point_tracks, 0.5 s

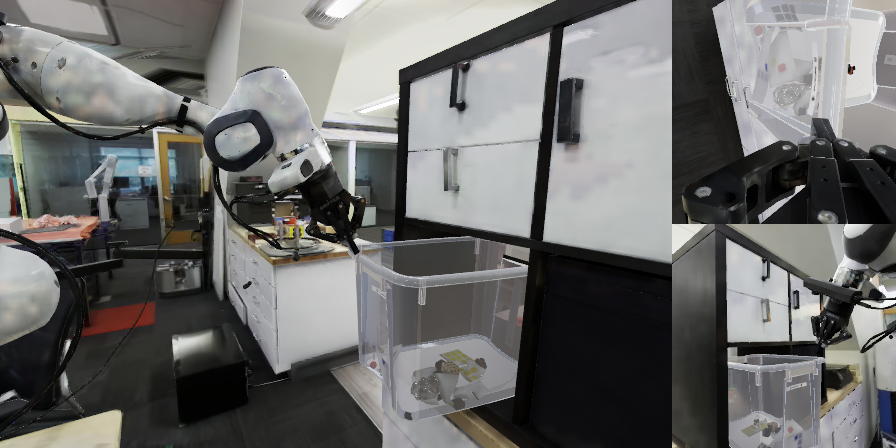R 33 45 620, 45 83 33, 84 -52 16, 0. Camera 504, 1 -99 -15
0: (324.3, 193.7, 0.580)
1: (348.7, 250.3, 0.618)
2: (357.4, 244.7, 0.621)

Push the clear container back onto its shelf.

0: (342.0, 219.9, 0.600)
1: (362.8, 275.4, 0.632)
2: (371.2, 270.2, 0.636)
